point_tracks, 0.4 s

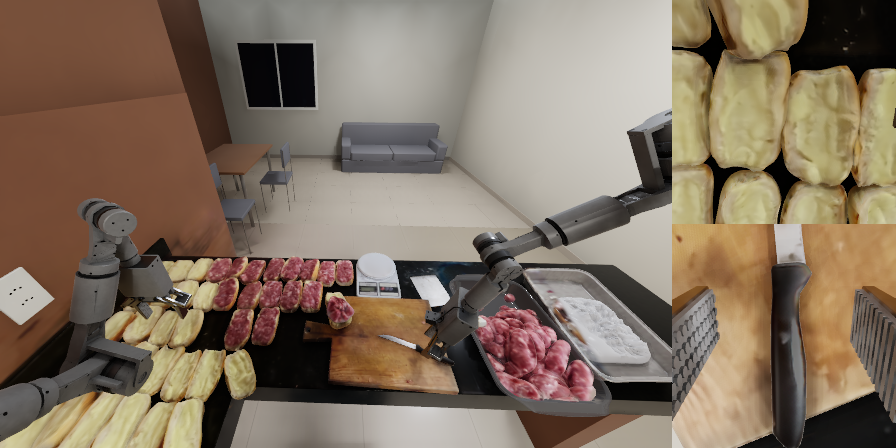R 254 330 630, -20 75 63, 46 -50 74, 53. L -446 242 604, -3 82 57, 100 1 3, 81. Base. Camera 695, 0 -83 -55
0: (450.6, 322.7, 0.554)
1: (426.0, 355.8, 0.603)
2: (430.3, 332.4, 0.657)
10: (146.9, 285.3, 0.535)
11: (186.7, 315.4, 0.606)
12: (147.7, 315.6, 0.602)
base: (0.000, 0.000, 0.000)

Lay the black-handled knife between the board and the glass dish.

0: (454.5, 324.0, 0.551)
1: (429.2, 358.1, 0.597)
2: (433.4, 333.4, 0.654)
10: (146.9, 285.4, 0.535)
11: (186.7, 315.4, 0.606)
12: (147.8, 315.6, 0.602)
